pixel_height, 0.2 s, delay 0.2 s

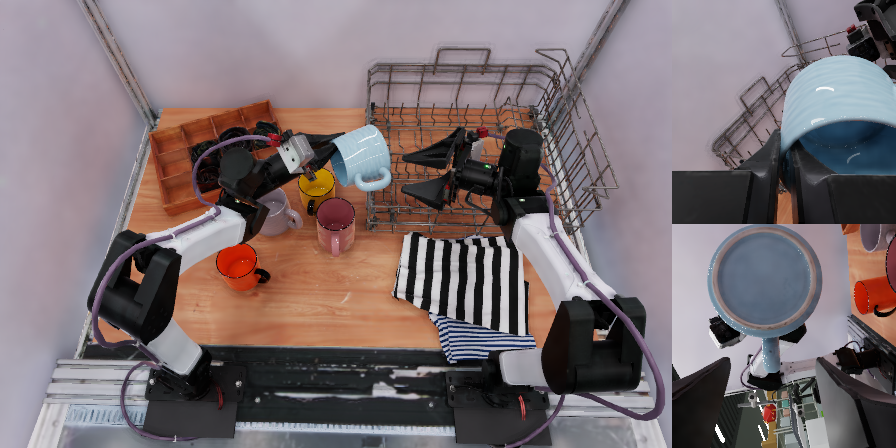R 123 648 485, -90 13 42, 5 98 -20, 68. L -2 633 554, 88 -27 39, 48 40 -78, 7. Camera 948, -1 86 50, 100 2 0

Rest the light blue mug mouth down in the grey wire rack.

R394173305508505501500 L341140315499501500493
